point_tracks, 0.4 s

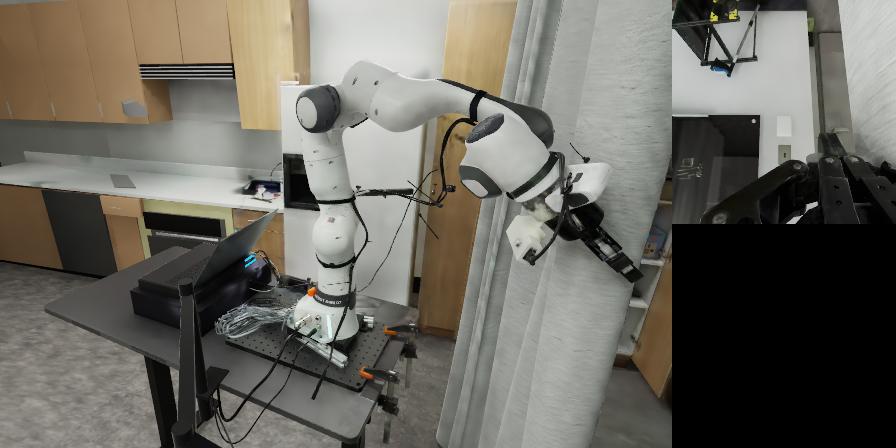R 484 81 632, 72 69 6, 26 -34 90, 0. Camera 763, 0 -94 -35
0: (581.2, 223.0, 0.625)
1: (634.3, 276.3, 0.623)
2: (628.9, 270.6, 0.641)

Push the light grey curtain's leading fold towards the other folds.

0: (562.9, 207.1, 0.692)
1: (610.7, 254.5, 0.691)
2: (606.2, 249.9, 0.709)
